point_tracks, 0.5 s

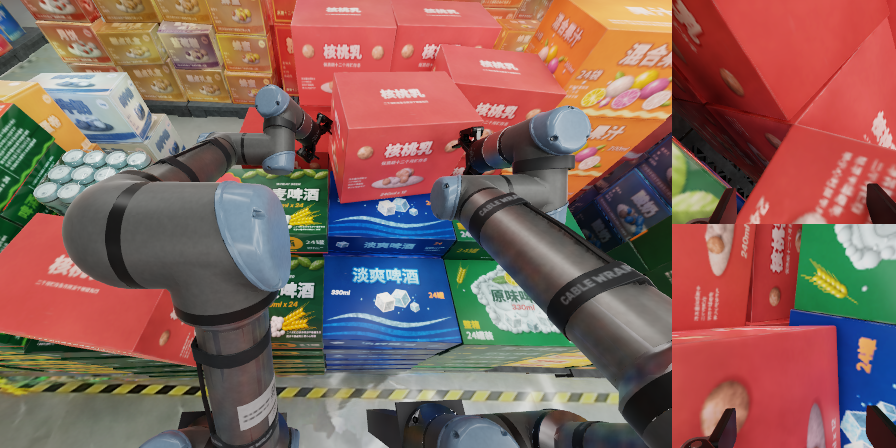R 328 -163 716, -8 -5 99, 7 100 6, 87. L -41 -264 888, 36 5 93, 52 -84 -15, 87. Camera 1671, 2 -56 -83
0: (484.3, 155.2, 0.597)
1: (455.0, 144.3, 0.713)
2: (456.8, 184.0, 0.720)
10: (307.8, 132.6, 0.776)
11: (332.1, 131.9, 0.880)
12: (316.0, 159.9, 0.896)

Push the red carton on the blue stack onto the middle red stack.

0: (484.4, 155.3, 0.597)
1: (455.0, 144.4, 0.713)
2: (456.8, 184.1, 0.719)
10: (299.8, 136.6, 0.772)
11: (325.5, 135.6, 0.876)
12: (309.3, 163.7, 0.892)
